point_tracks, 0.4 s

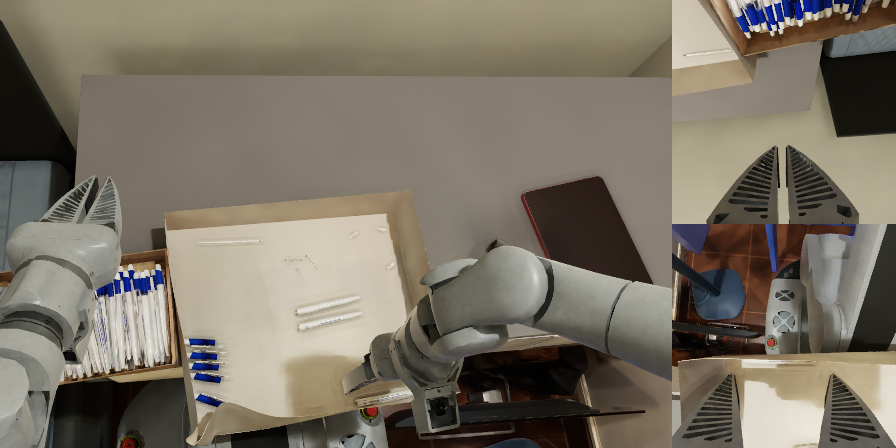R 78 234 843, -14 44 89, -97 11 -21, 118. L -289 -43 686, -9 -59 80, -99 -5 -14, 10. Camera 881, 15 -36 -92
0: (408.3, 361.6, 0.737)
1: (430.8, 371.7, 0.857)
2: (343.7, 387.4, 0.828)
10: (71.4, 249.9, 0.590)
11: (87.3, 188.0, 0.684)
12: (112.9, 189.4, 0.688)

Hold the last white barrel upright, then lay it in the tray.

0: (409.9, 372.9, 0.741)
1: (432.8, 381.1, 0.862)
2: (344.8, 396.7, 0.834)
10: (71.2, 250.0, 0.590)
11: (86.4, 188.1, 0.684)
12: (113.4, 189.6, 0.689)
